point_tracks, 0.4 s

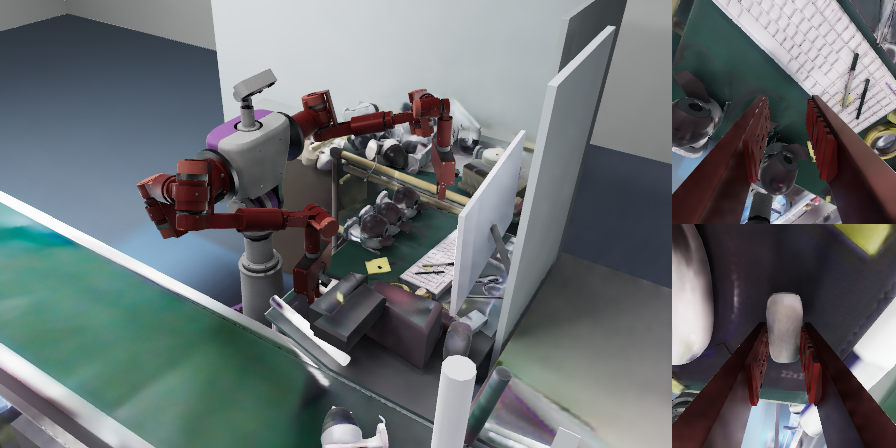R -66 217 1787, -1 83 55, -40 50 -77, 20. L 336 -98 1943, 5 82 57, 4 56 -82, 24. Camera 1229, 0 -83 -56
0: (313.0, 265.3, 1.720)
1: (316.3, 293.8, 1.802)
2: (310.5, 301.9, 1.771)
10: (442.8, 160.2, 1.875)
11: (442.2, 196.9, 1.925)
12: (439.7, 189.8, 1.961)

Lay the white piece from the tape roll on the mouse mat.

0: (313.4, 270.6, 1.731)
1: (316.0, 299.8, 1.808)
2: (312.1, 305.4, 1.787)
10: (442.7, 160.9, 1.875)
11: (442.1, 197.7, 1.924)
12: (439.5, 190.4, 1.961)
